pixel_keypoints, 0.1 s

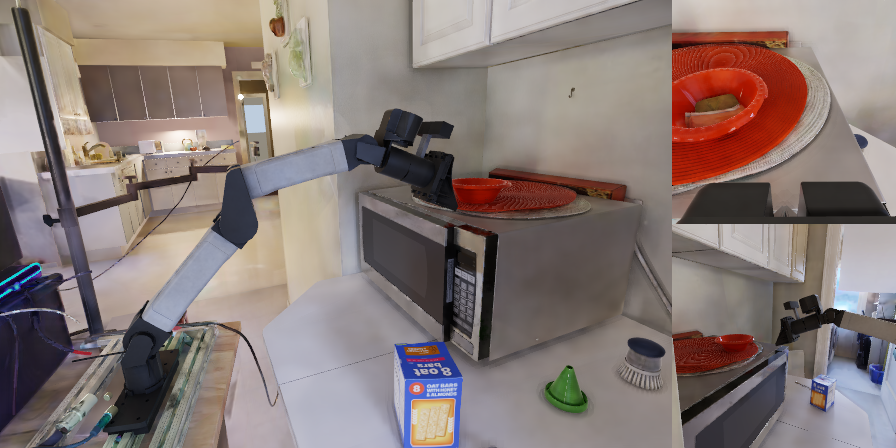R 247 -37 755, 90 24 37, 31 25 -92, 0. Camera 519, -5 -96 -27

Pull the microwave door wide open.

R571470524612496523618500524
